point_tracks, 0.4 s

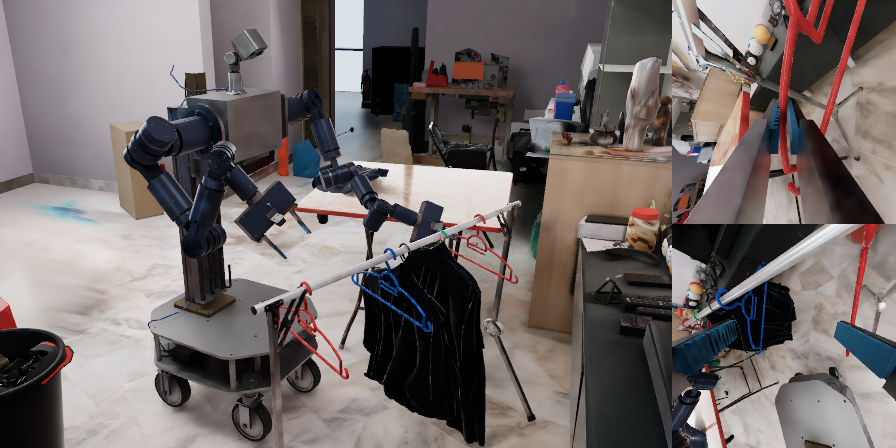R -114 51 1638, 64 72 27, -66 69 -30, 92. L 439 47 2184, 89 37 27, -32 93 -21, 8. Base. Head 17 54. Camera 1073, 0 -94 -34
0: (266.0, 211.0, 1.606)
1: (308.5, 228.4, 1.655)
2: (281.2, 256.8, 1.621)
10: (427.2, 225.0, 2.152)
11: (453.8, 240.3, 2.181)
12: (455.9, 233.4, 2.187)
base: (0.000, 0.000, 0.000)
head: (0.296, 0.938)

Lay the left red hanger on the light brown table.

0: (266.2, 210.8, 1.606)
1: (302.3, 235.1, 1.646)
2: (288.3, 249.6, 1.629)
10: (425.4, 216.0, 2.150)
11: (452.4, 230.6, 2.179)
12: (453.9, 225.5, 2.183)
base: (0.000, 0.000, -0.001)
